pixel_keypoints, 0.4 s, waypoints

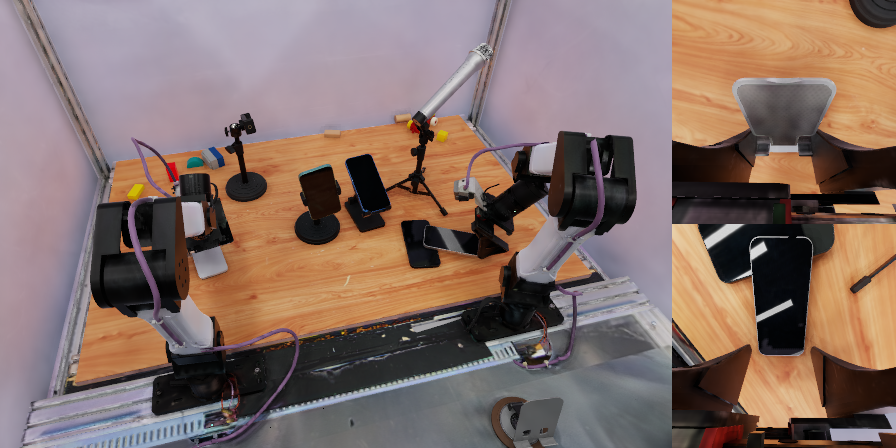R 338 34 1021, -53 51 68, 20 -70 68, 85. L -297 47 986, -29 10 95, 90 -30 30, 66. Camera 779, 0 -71 -70

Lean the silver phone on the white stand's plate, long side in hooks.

R683490511642555509641503512 L370526501379526494360535507
